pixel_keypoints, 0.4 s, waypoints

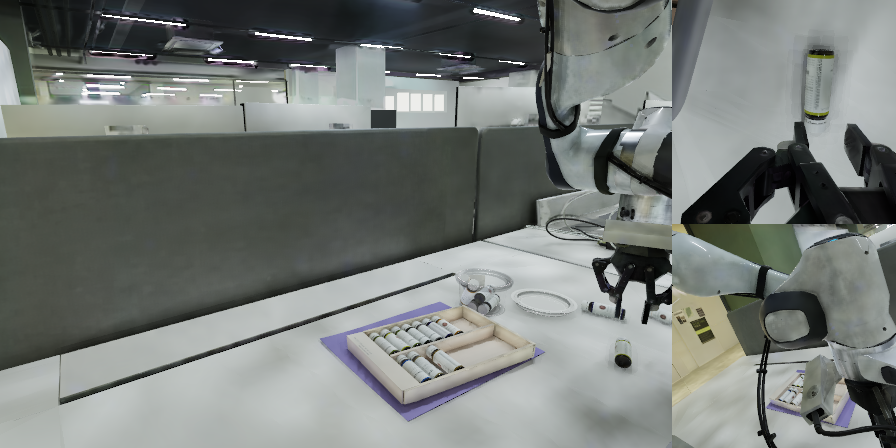R 521 158 687, 0 98 22, -81 -13 57, 29. Camera 404, -2 -97 -23

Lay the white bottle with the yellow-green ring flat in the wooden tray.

R802539504811641503773630507
